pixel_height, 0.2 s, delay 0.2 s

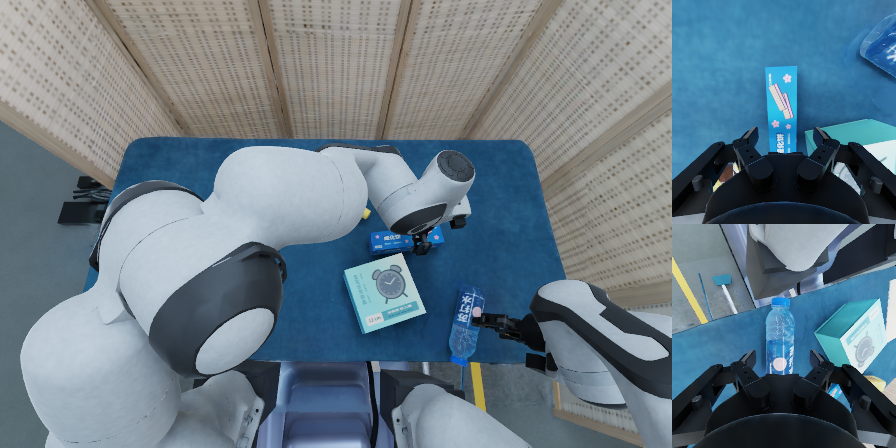R 374 749 23, -38 92 9, -87 -39 30, 85. L 214 765 265, 1 100 -4, 11 -4 -99, 85. Camera 857, 1 93 36, 100 -1 0

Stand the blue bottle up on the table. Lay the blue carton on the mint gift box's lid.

R488327098495502499499 L412233093504499501499
